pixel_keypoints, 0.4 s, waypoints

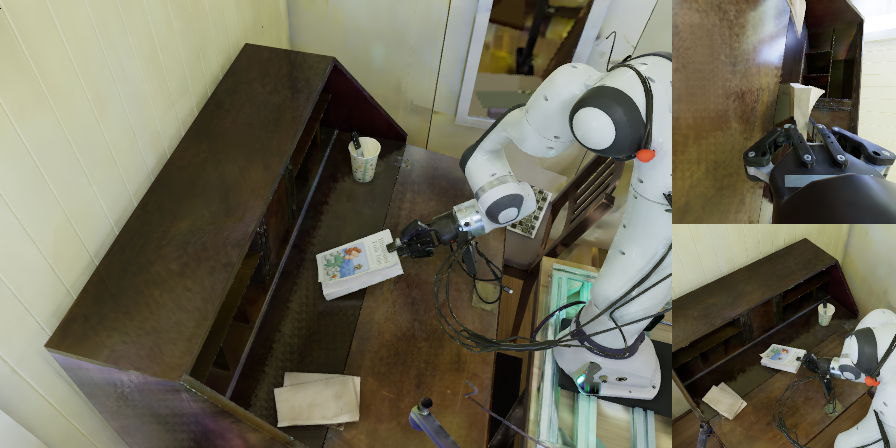R 140 65 1336, -91 37 17, -37 -56 -75, 26. Camera 1137, 0 -64 -77

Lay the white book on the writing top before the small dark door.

R599507502554535496551530510
